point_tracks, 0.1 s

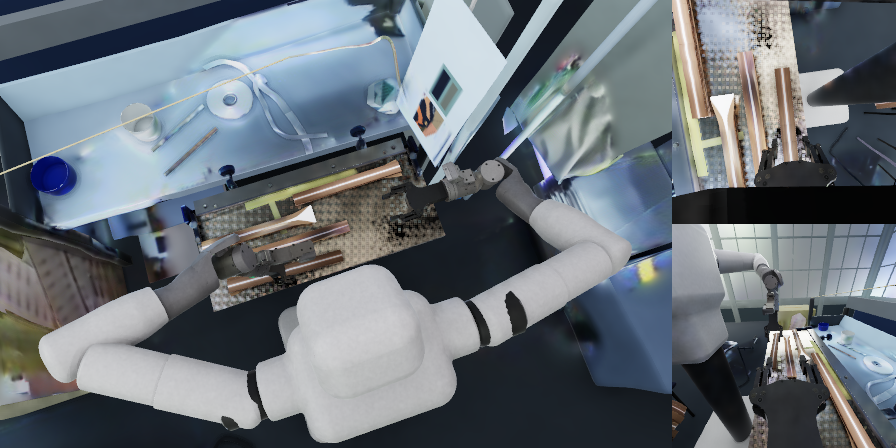R 134 -41 1109, -95 30 -9, -31 -92 23, 50. L -126 113 1184, 35 14 93, 27 93 -24, 46. Camera 1229, 1 -25 -97
0: (437.2, 192.6, 1.119)
1: (396.1, 220.3, 1.101)
2: (386.4, 193.9, 1.117)
10: (264.5, 265.2, 1.073)
11: (290.8, 279.8, 1.176)
12: (284.5, 255.7, 1.192)

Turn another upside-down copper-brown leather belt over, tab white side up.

0: (437.1, 192.5, 1.119)
1: (396.0, 220.3, 1.101)
2: (386.2, 193.8, 1.117)
10: (266.4, 264.5, 1.073)
11: (290.2, 279.6, 1.178)
12: (283.5, 255.2, 1.194)
